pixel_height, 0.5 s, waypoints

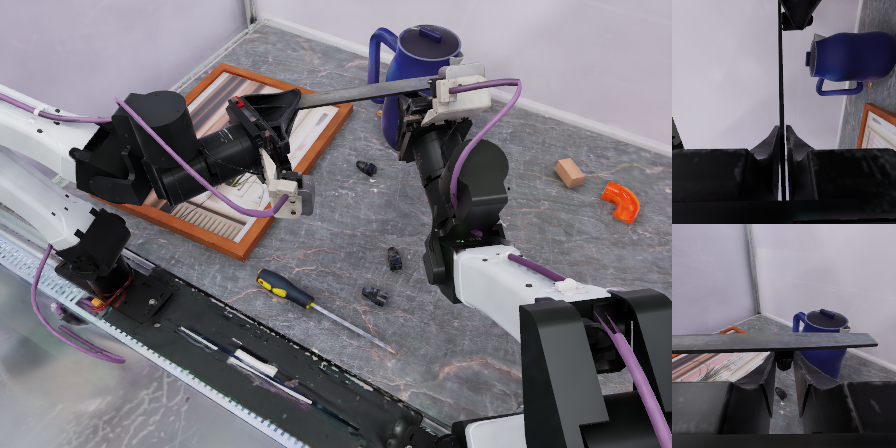R 99 430 550, -19 -28 94, 98 0 20, 19. L -51 414 524, 83 -1 56, 1 100 0, 5. Camera 716, 0 78 62, 100 0 0

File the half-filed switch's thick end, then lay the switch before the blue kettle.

R419099287500505500481 L295102302500500500495
